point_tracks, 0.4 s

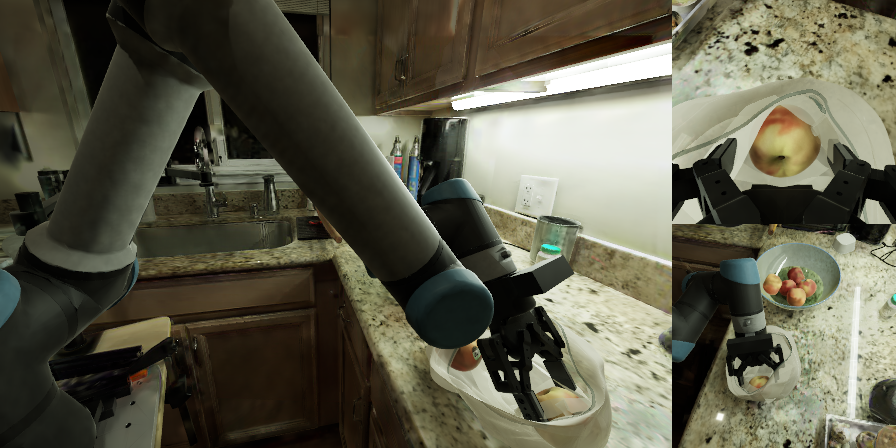R 266 217 332, 33 90 -28, -83 14 -54, 79. Camera 355, -1 -95 -30
0: (502.1, 303.9, 0.366)
1: (566.2, 381.6, 0.359)
2: (533.6, 420.8, 0.306)

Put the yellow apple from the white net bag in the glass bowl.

0: (512.9, 322.1, 0.357)
1: (579.1, 402.0, 0.350)
2: (547.8, 446.2, 0.296)
